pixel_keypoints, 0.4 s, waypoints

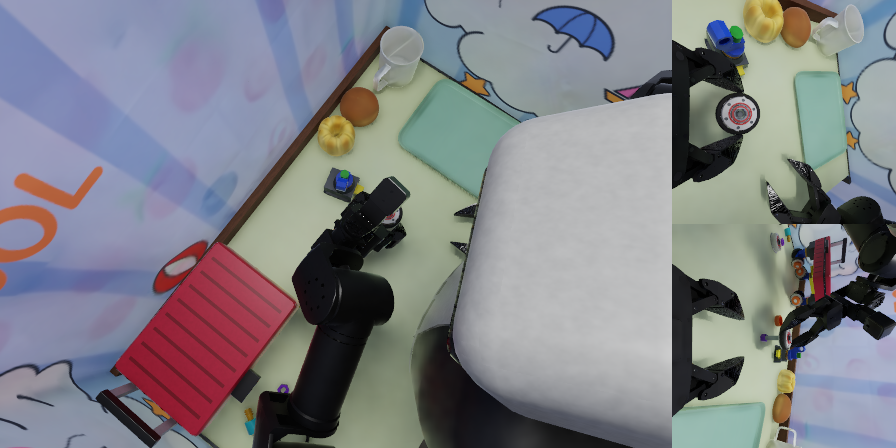R 258 10 831, -94 -12 30, 19 -96 20, 59. L 107 -24 817, 44 -26 86, 69 71 -14, 67. Camera 871, 0 -21 -98

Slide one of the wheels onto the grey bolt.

R679518500616536499621479501 L529508506563503506539467503
